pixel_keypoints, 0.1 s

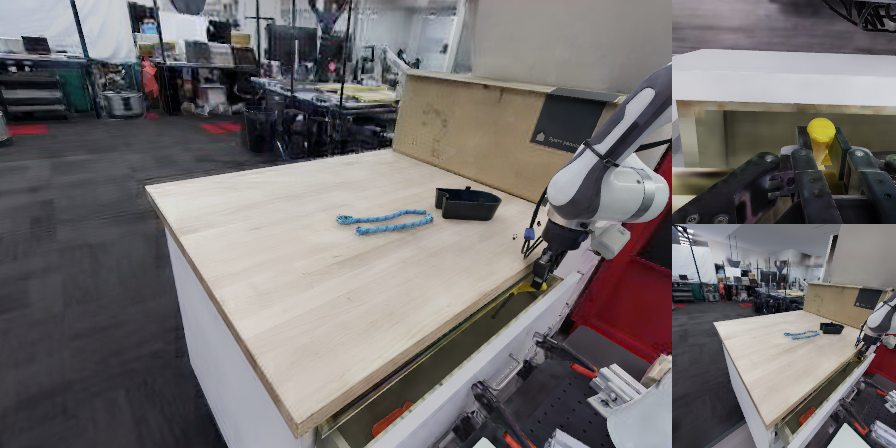R 491 142 788, -9 88 47, -78 23 -58, 20. Camera 397, 9 -87 -48

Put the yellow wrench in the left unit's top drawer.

R722534503700590504696594518
